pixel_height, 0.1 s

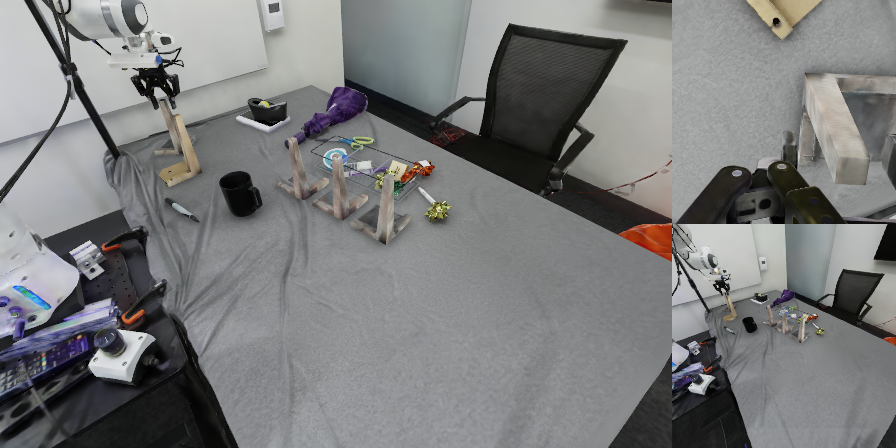R -583 435 1077, -3 100 -2, -100 -3 6, 55. Camera 611, -4 68 74, 100 6 0

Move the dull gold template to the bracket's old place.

R164103183501501500501
